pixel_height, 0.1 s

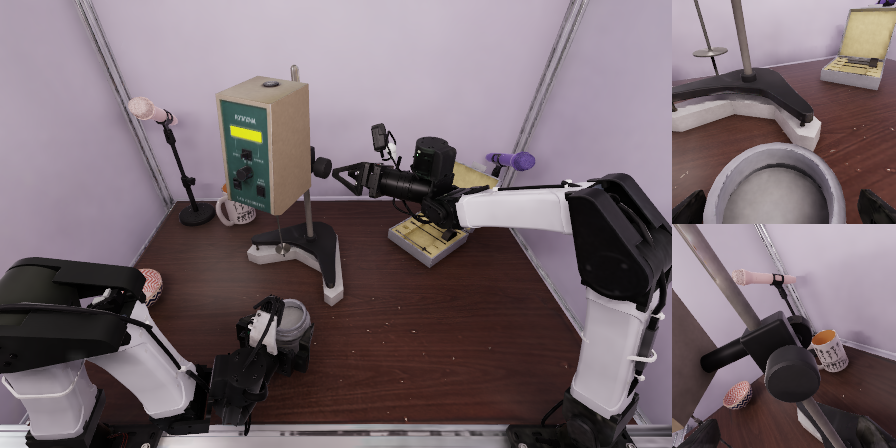R 22 343 594, -90 3 44, 41 44 80, 84. L -95 544 360, 35 15 93, 93 2 -35, 94. Camera 641, 0 63 77, 100 0 0

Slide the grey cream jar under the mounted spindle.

R346173298500500500501 L288321096500500500492
